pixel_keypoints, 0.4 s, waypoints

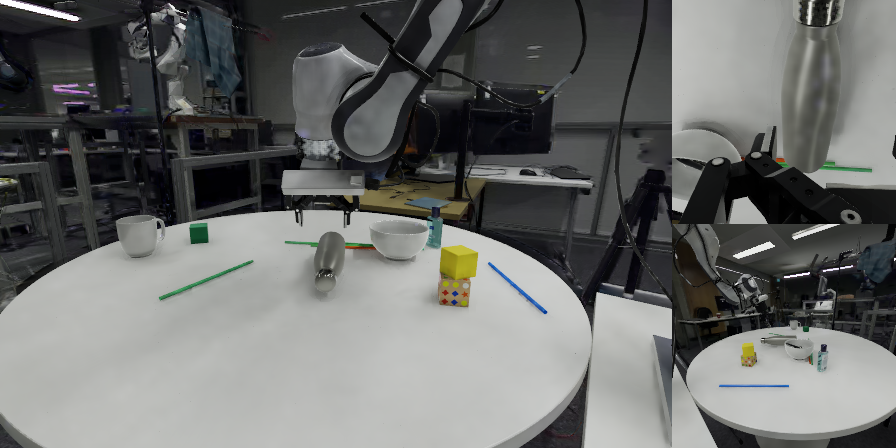R -26 1 753, 1 77 63, -100 -3 5, 87. Camera 328, 1 -97 -26

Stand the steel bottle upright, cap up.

R489430495518503498465502498
